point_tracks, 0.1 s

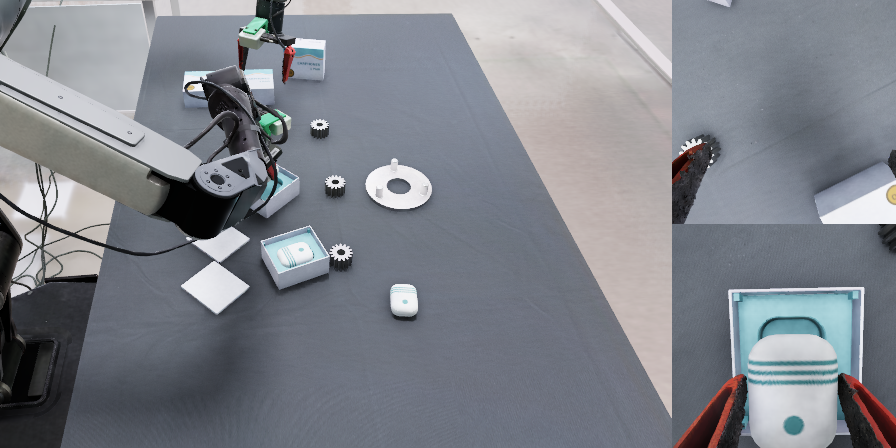R -144 -104 1151, 17 49 86, 77 48 -43, 45. L -153 -325 1264, -17 88 44, -92 -30 26, 99. Camera 820, 4 -71 -71
0: (242.9, 132.0, 1.048)
1: (249.8, 163.0, 1.165)
2: (273.9, 177.9, 1.137)
10: (270.9, 12.5, 1.211)
11: (239.8, 64.6, 1.279)
12: (289.3, 77.8, 1.248)

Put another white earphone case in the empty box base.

0: (245.3, 135.2, 1.057)
1: (253.3, 166.2, 1.173)
2: (274.9, 179.4, 1.148)
10: (270.8, 12.4, 1.211)
11: (239.5, 64.5, 1.279)
12: (289.4, 77.8, 1.248)
